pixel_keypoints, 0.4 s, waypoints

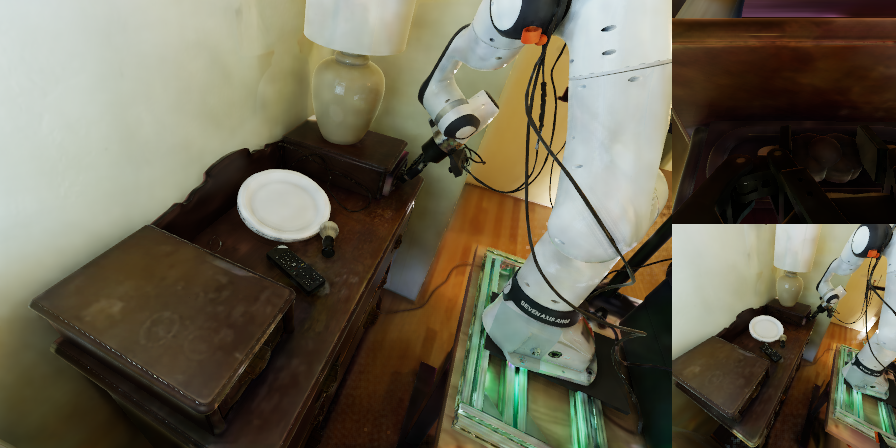R 234 -161 1107, -53 49 69, -42 55 -72, 51. Camera 604, 9 -76 -64

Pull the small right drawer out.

R624408473597439462595445488
